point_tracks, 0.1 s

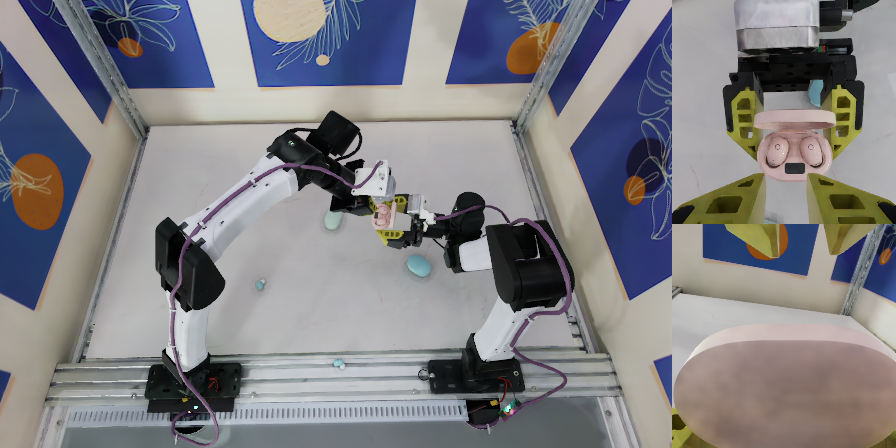R 104 -11 934, -99 -13 10, 15 -93 32, 58. L 78 -45 865, 67 34 66, -16 94 -31, 18. Camera 961, -1 -52 -86
0: (436.1, 226.0, 0.922)
1: (380.1, 235.6, 0.921)
2: (384.1, 203.2, 0.947)
10: (334.8, 178.7, 0.786)
11: (372.1, 210.7, 0.859)
12: (374.6, 194.0, 0.871)

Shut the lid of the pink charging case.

0: (436.1, 226.1, 0.922)
1: (381.1, 227.0, 0.928)
2: (383.1, 211.4, 0.940)
10: (353.9, 182.2, 0.779)
11: (390.4, 214.8, 0.851)
12: (392.6, 198.2, 0.863)
